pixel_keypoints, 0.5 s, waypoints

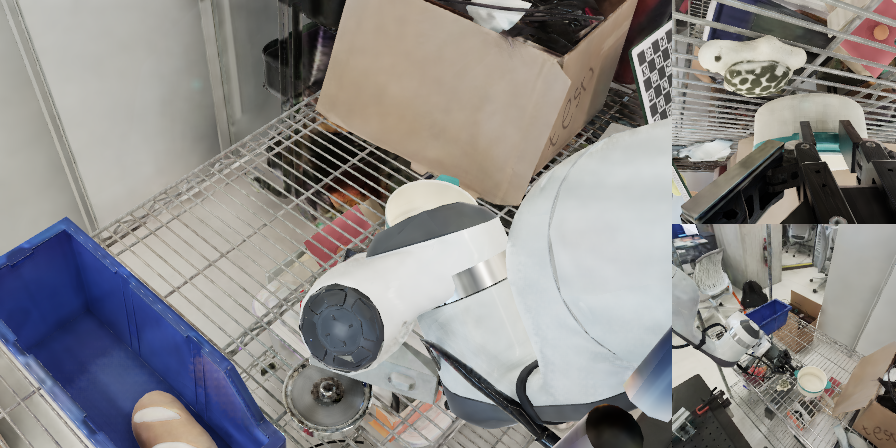R 93 50 863, 26 -8 96, -94 -25 23, 25. Camera 718, 0 -68 -73

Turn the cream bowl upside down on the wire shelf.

R541381404556470411540459406
